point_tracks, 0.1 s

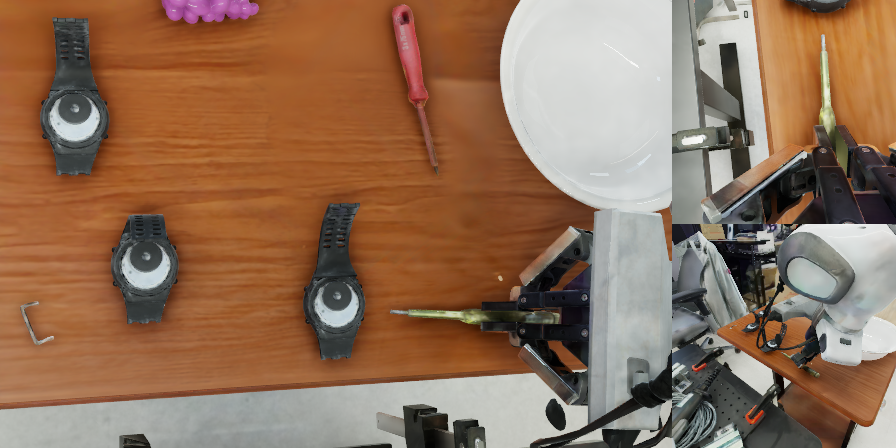R 130 73 756, -67 7 74, 5 -99 14, 12. Camera 719, 27 -12 -96
0: (637.4, 316.9, 0.668)
1: (499.6, 337.2, 0.754)
2: (500.5, 297.0, 0.759)

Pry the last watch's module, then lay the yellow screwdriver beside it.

0: (634.8, 318.3, 0.670)
1: (497.9, 331.6, 0.757)
2: (498.4, 305.9, 0.759)
